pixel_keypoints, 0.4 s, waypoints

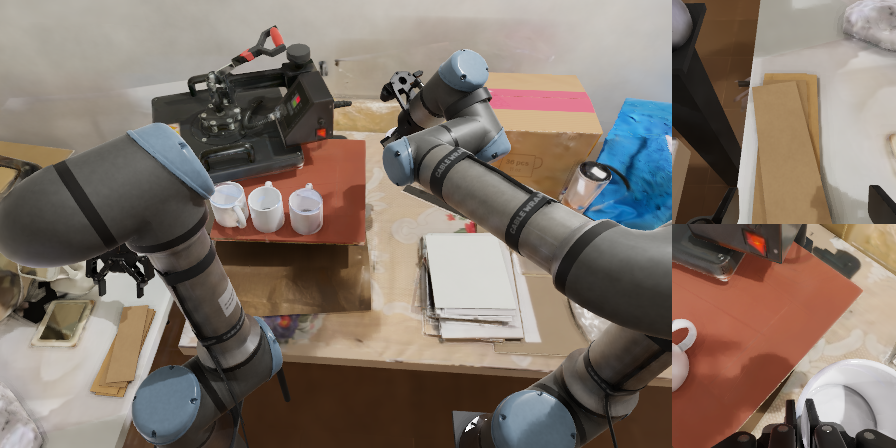R 127 -178 1011, -30 27 92, 76 -51 40, 9. L -504 171 1011, -4 98 19, -100 -5 4, 87. Camera 968, 0 -63 -78

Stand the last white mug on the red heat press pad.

R531433505505468498510460497
